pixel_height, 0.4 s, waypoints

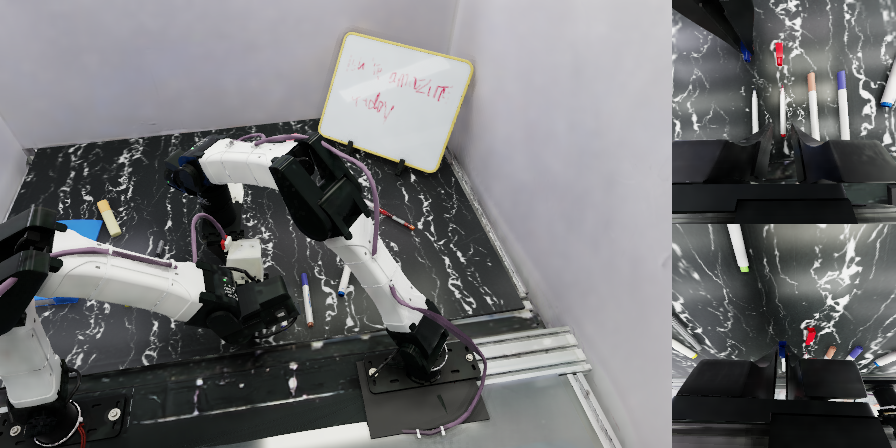R -219 725 556, 1 100 8, 99 -1 10, 10. L -159 730 435, -8 66 75, 100 1 9, 30. Camera 765, 0 75 67, 100 0 0

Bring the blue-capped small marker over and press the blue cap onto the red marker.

R230257040500500500490 L255313018501499500501
